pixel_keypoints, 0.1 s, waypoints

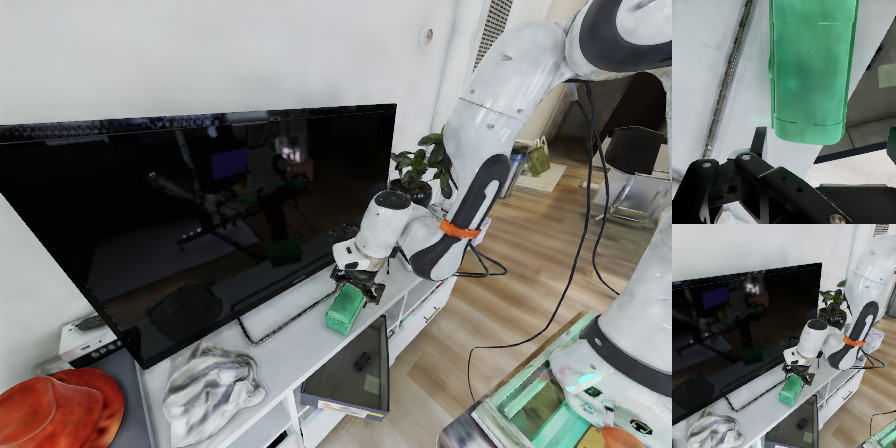R 42 215 666, -21 76 61, 86 44 -26, 87. Camera 684, 2 -84 -54

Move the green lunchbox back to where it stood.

R521582550495603544526634543
